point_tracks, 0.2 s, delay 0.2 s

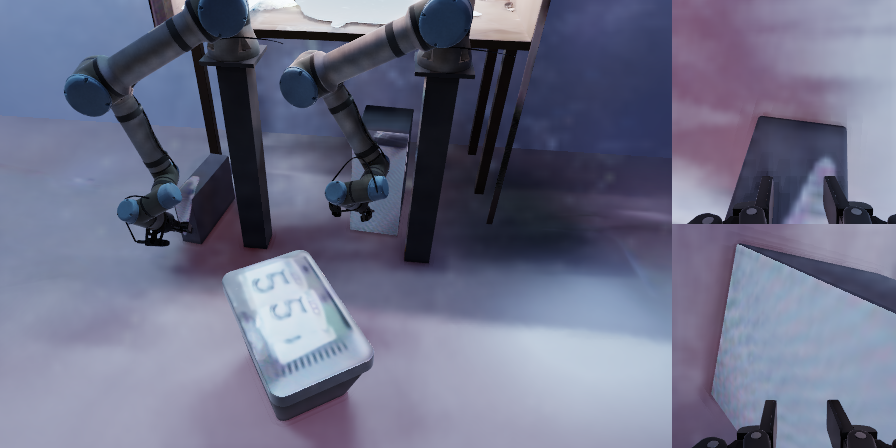R 129 -67 1815, 41 10 91, -13 -98 17, 36. L -568 23 1814, 29 23 93, -95 -3 30, 36. Camera 1230, 0 -78 -63
0: (358.6, 201.6, 1.706)
1: (371.3, 213.4, 1.810)
2: (369.1, 199.0, 1.820)
10: (165.6, 222.7, 1.702)
11: (178.8, 229.8, 1.822)
12: (191.6, 230.2, 1.805)

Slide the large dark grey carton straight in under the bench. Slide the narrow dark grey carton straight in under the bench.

0: (363.8, 194.8, 1.737)
1: (377.8, 205.7, 1.839)
2: (374.5, 191.7, 1.850)
10: (174.7, 209.6, 1.763)
11: (187.6, 217.4, 1.883)
12: (199.7, 217.9, 1.865)
